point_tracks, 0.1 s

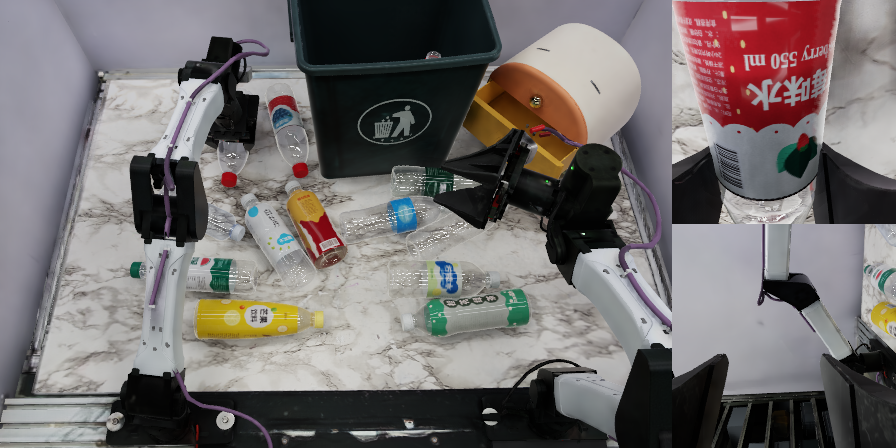R 165 -63 818, -89 -38 25, -1 58 82, 70. L -209 -164 1172, 1 16 99, 100 5 -2, 53. Camera 974, 0 -48 -87
0: (531.6, 211.3, 0.788)
1: (456.1, 159.6, 0.781)
2: (444.9, 199.6, 0.855)
10: (222.5, 125.1, 1.054)
11: (252.5, 145.4, 1.171)
12: (217.2, 143.8, 1.173)

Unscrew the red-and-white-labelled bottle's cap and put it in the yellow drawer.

0: (507.3, 213.3, 0.791)
1: (431.5, 163.7, 0.778)
2: (419.5, 206.4, 0.848)
10: (218.9, 111.2, 0.996)
11: (246.3, 132.4, 1.114)
12: (216.8, 131.8, 1.114)
